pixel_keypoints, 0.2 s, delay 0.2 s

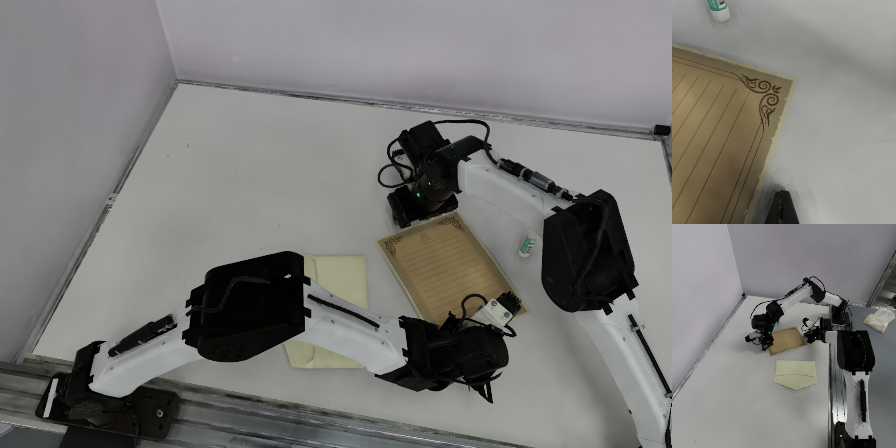R 150 -22 1068, -14 30 94, -92 32 -24, 69. L 248 193 913, 60 -5 80, 65 61 -45, 0. Camera 863, 0 -59 -80

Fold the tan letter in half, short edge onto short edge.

R594457506595479504558499506 L619701512655683510646670510
